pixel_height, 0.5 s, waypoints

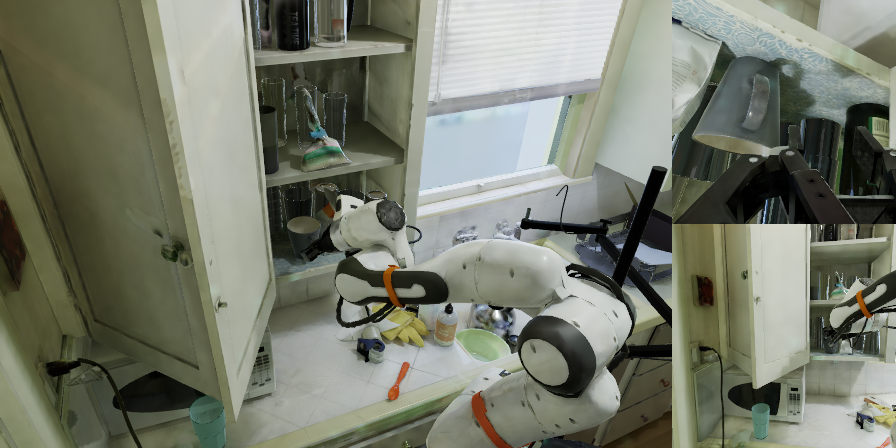R -65 682 1005, -51 63 59, -66 16 -74, 42. Camera 1154, 0 52 86, 100 0 0

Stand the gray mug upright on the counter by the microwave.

R305225510513510508501
